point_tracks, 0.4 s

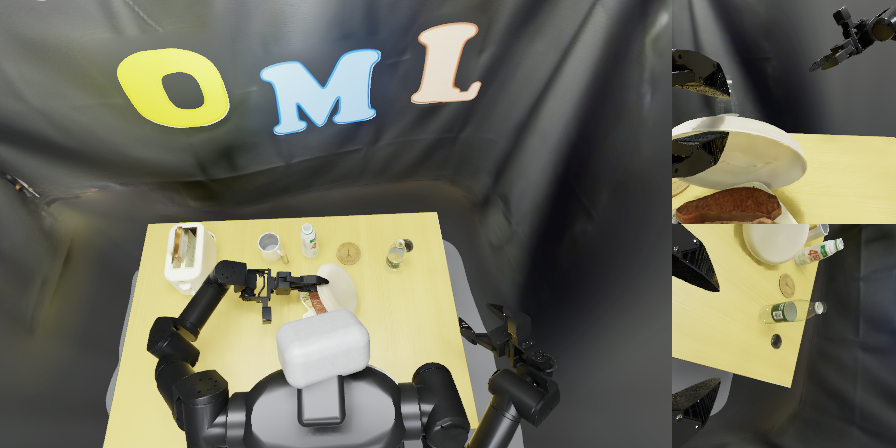R 408 260 1152, -35 -39 85, 91 -37 20, 92. L -37 201 1272, 98 5 19, -19 48 86, 36. Camera 1389, -1 -47 -88
0: (499.3, 335.3, 1.049)
1: (455.3, 317.8, 1.140)
2: (486.3, 302.3, 1.163)
10: (288.9, 283.5, 1.249)
11: (323.7, 286.9, 1.296)
12: (326.4, 281.2, 1.248)

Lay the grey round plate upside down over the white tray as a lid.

10: (283.7, 285.0, 1.257)
11: (317.2, 289.5, 1.314)
12: (321.3, 283.0, 1.258)
